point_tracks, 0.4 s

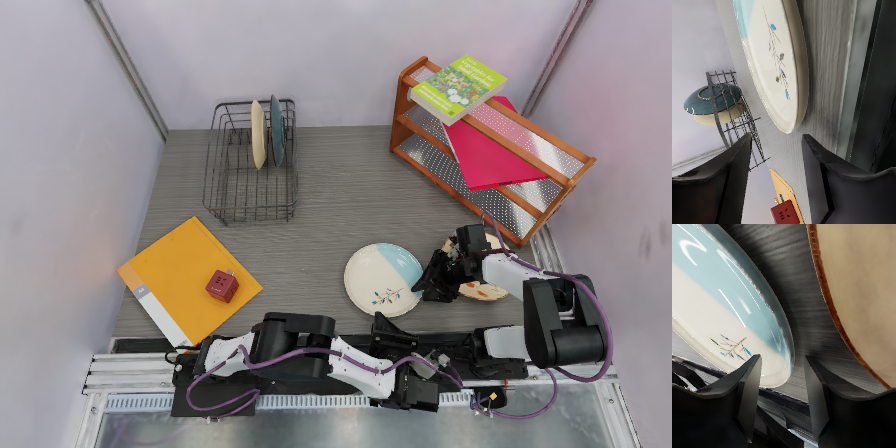R 219 171 1011, -46 27 84, 77 59 24, 37. L 104 237 949, 16 -56 81, -8 81 58, 39. Camera 980, -2 -52 -85
0: (455.6, 284.3, 0.910)
1: (413.7, 284.5, 1.005)
2: (429.9, 296.9, 1.018)
10: (375.4, 365.8, 0.852)
11: (377.8, 331.0, 0.966)
12: (381.3, 314.7, 0.931)

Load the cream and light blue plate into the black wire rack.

0: (456.7, 285.1, 0.911)
1: (420.0, 289.5, 1.009)
2: (425.7, 293.8, 1.014)
10: (375.4, 365.8, 0.852)
11: (377.8, 331.1, 0.966)
12: (381.3, 314.6, 0.931)
